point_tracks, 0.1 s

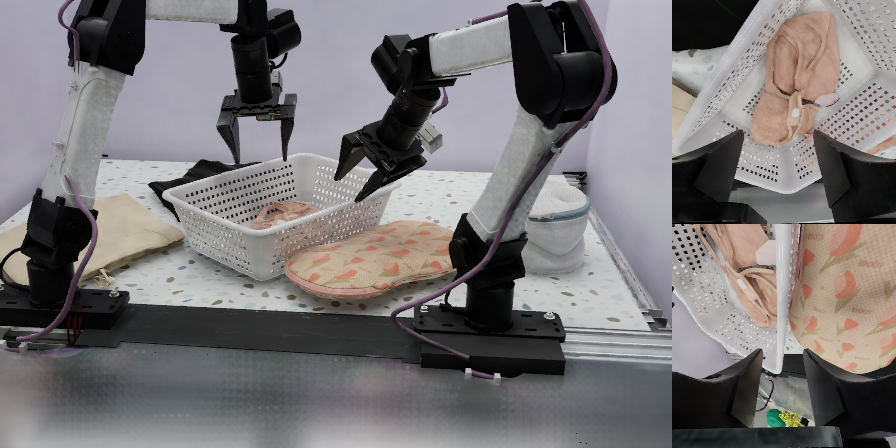R 27 -60 1214, -38 64 67, 63 71 -32, 47. L -129 -121 1342, 7 82 57, 100 -5 -6, 76. Camera 547, 1 -93 -37
0: (385.3, 130.1, 1.134)
1: (339.5, 170.7, 1.225)
2: (366.8, 200.5, 1.203)
10: (251.8, 89.7, 1.274)
11: (288.7, 152.1, 1.339)
12: (233.4, 155.1, 1.344)

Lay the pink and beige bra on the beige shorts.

0: (382.7, 129.2, 1.130)
1: (335.3, 167.5, 1.221)
2: (360.6, 198.8, 1.199)
10: (258.1, 87.9, 1.268)
11: (293.0, 154.7, 1.323)
12: (236.8, 156.5, 1.327)
